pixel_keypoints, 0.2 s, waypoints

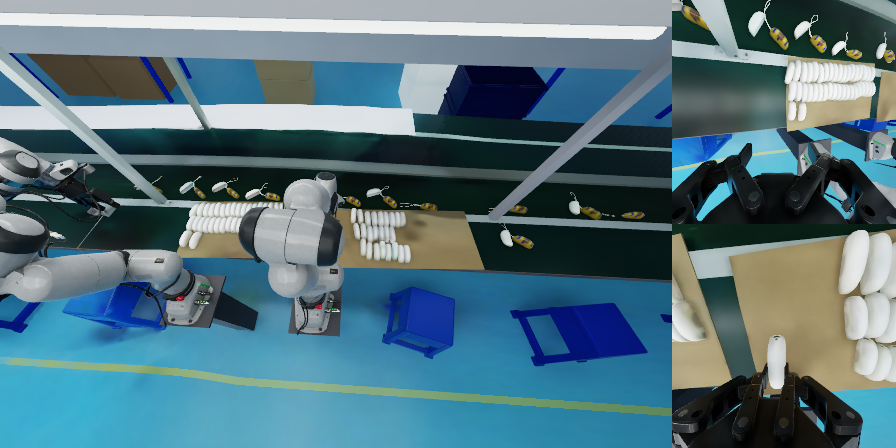R -54 37 1124, -5 63 78, 99 13 -5, 27. L -955 -66 948, 31 50 81, 95 -11 -29, 90. Camera 1084, 0 -51 -86

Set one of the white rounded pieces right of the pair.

R473479523472503518476504520 L243451500
